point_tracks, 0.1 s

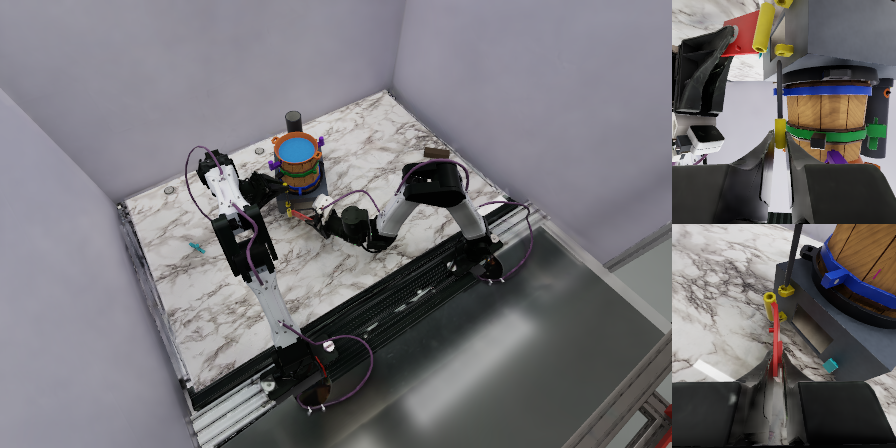R -84 -15 1063, -86 -35 37, 47 -83 31, 8. L -158 -103 989, 62 9 78, -49 -73 47, 12. Camera 940, 0 -53 -85
0: (342.6, 232.8, 1.019)
1: (307.1, 222.8, 1.059)
2: (311.5, 215.4, 1.067)
10: (247.8, 181.1, 0.896)
11: (279.6, 185.0, 0.997)
12: (284.1, 192.4, 0.982)

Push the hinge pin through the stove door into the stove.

0: (342.5, 232.6, 1.020)
1: (307.6, 221.8, 1.061)
2: (310.7, 216.5, 1.067)
10: (247.1, 181.3, 0.895)
11: (279.5, 186.2, 0.993)
12: (282.5, 190.9, 0.984)
